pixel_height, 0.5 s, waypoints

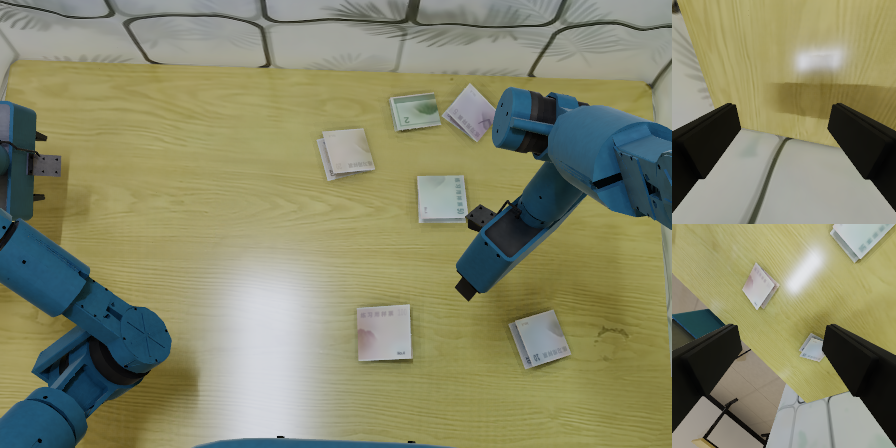R 181 1042 250, -19 96 -19, 71 27 65, 67. L -408 1131 416, -1 95 30, -4 30 -95, 72. Camera 1229, 0 96 28, 100 0 0

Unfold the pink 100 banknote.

R469280165495512503495 L033167100500500500500
